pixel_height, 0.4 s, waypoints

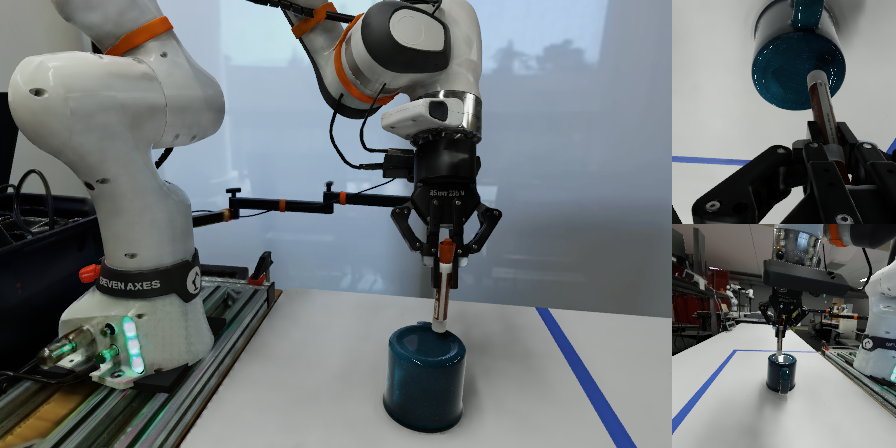R 133 207 477, -3 92 -40, 100 -1 -9, 17. Camera 385, 0 28 96, 100 -1 0

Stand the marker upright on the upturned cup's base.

R440277182498499502483
